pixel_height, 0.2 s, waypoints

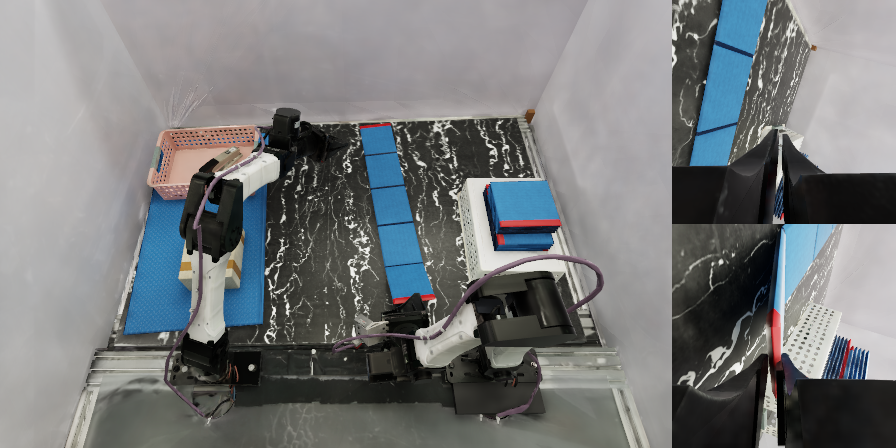R 136 913 344, -8 39 92, -5 -92 38, 8. L -27 818 750, 61 45 65, 30 -90 33, 0. Camera 960, -4 85 52, 100 5 0

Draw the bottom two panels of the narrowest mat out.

R419298049500500502492 L341143139499500500500
